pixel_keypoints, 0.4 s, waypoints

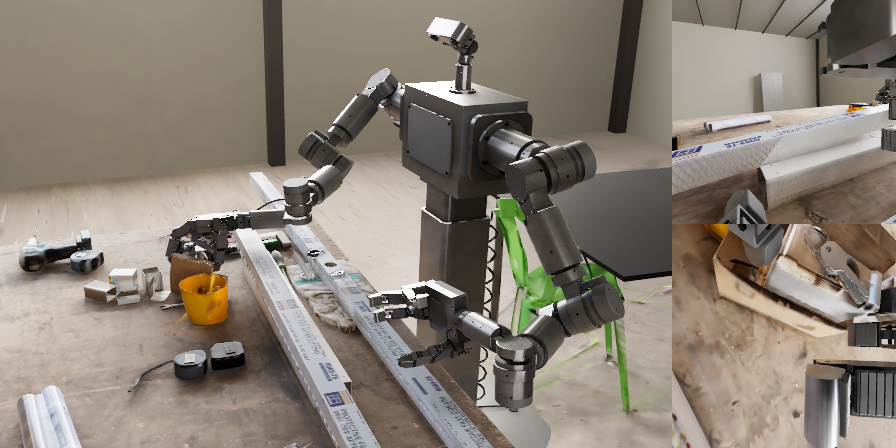R -352 100 2003, -16 99 -4, 80 10 -59, 82, tips -58 -47 147, -92 -153 147, -54 -149 141, -6 -90 64. L 115 216 1540, -88 45 -18, -44 -58 68, 129, tips -62 47 146, -94 191 126, -74 219 119, -11 105 32. Camera 861, 0 -94 -34

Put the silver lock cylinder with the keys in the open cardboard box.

R374491497354554498379563501t500500500i501501500m500500500 L607619500538623501576701499t500500500i500500500
